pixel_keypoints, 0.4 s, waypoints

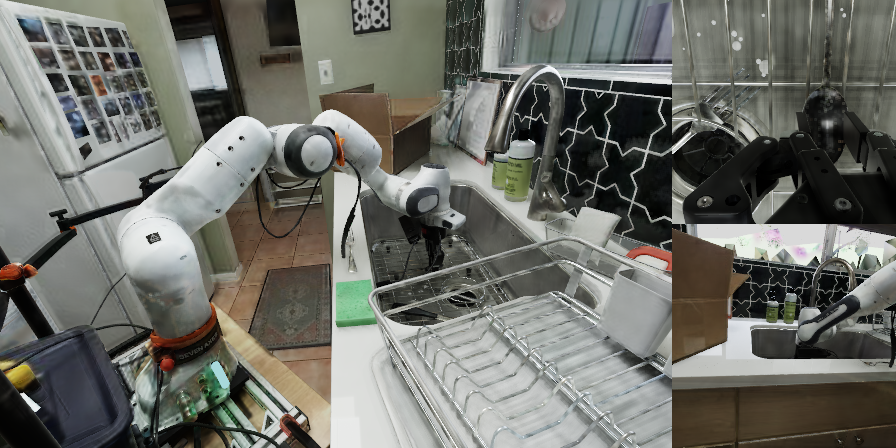R 322 139 1091, 12 89 44, -1 -44 90, 31. Camera 683, -11 -89 -44

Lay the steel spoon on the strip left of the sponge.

R587453426586509442588505416
